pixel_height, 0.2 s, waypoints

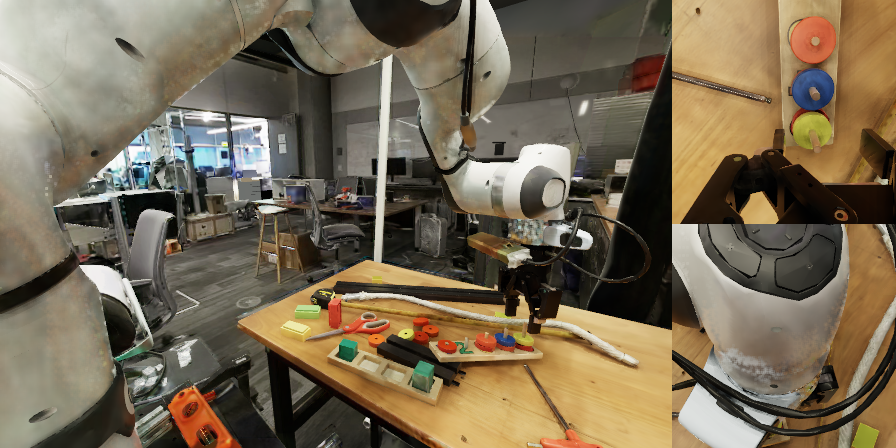R 368 329 540, -5 100 -4, -8 3 100, 60. Camera 398, -1 21 98, 100 3 0

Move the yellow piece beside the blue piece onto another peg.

R524330050501498499499
